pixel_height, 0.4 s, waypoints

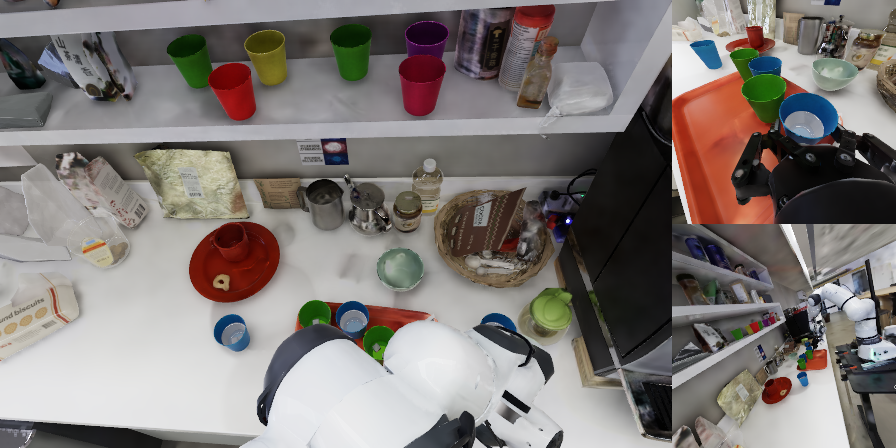R 89 980 319, -52 52 68, 79 0 61, 82. Camera 1029, -9 82 57, 99 11 0

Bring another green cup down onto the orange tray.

R420348054501500501500
